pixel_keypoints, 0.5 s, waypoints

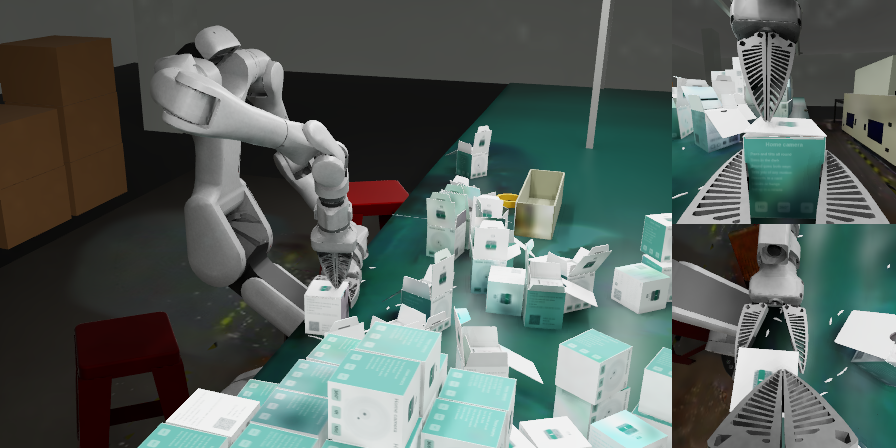R 2 136 1789, 4 79 61, 99 4 -12, 0. L -16 183 1832, -22 40 -89, -98 -7 20, 97. Camera 861, 0 -94 -34

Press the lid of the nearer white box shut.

R499531501497589501505589501 L504579500471610500516617501
